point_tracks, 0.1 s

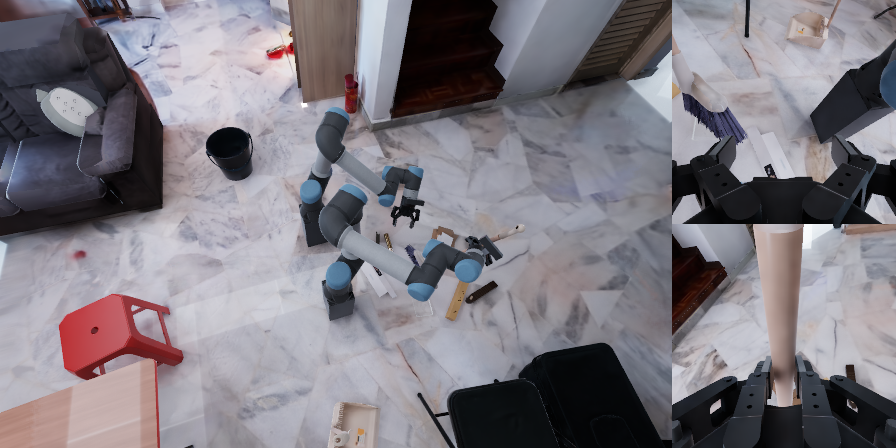R 575 84 1298, 52 -25 82, 60 79 -15, 18. L 342 11 1685, -18 95 26, -96 -12 -24, 85. Camera 1945, 0 -50 -86
0: (476.5, 255.1, 1.200)
1: (478.6, 241.4, 1.301)
2: (485.0, 249.1, 1.295)
10: (408.2, 203.4, 1.654)
11: (393.3, 224.9, 1.673)
12: (412.1, 227.2, 1.697)

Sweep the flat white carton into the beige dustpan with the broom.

0: (449.6, 237.8, 1.250)
1: (451.3, 225.9, 1.354)
2: (454.8, 229.4, 1.352)
